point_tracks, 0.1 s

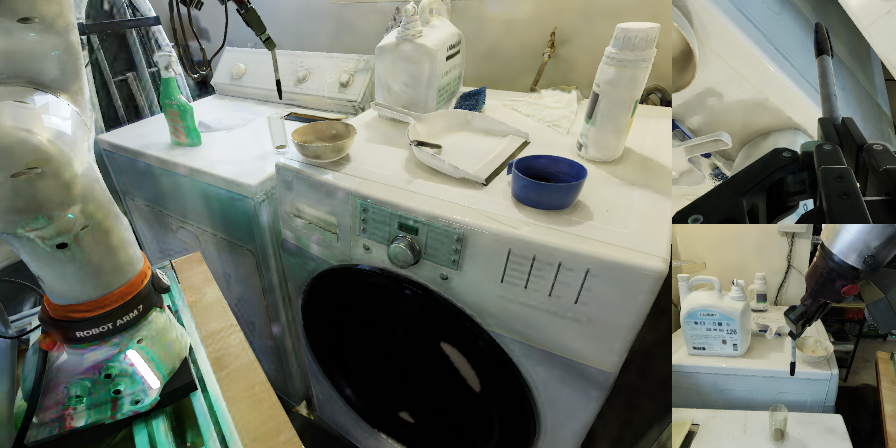R -152 -412 896, 55 68 49, -23 -45 87, 10. Camera 347, -7 -83 -56
0: (234.0, -6.4, 0.837)
1: (270.0, 44.4, 0.883)
2: (269.0, 43.8, 0.909)

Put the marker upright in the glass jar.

0: (225.1, 8.0, 0.888)
1: (262.2, 52.7, 0.944)
2: (261.0, 52.2, 0.960)
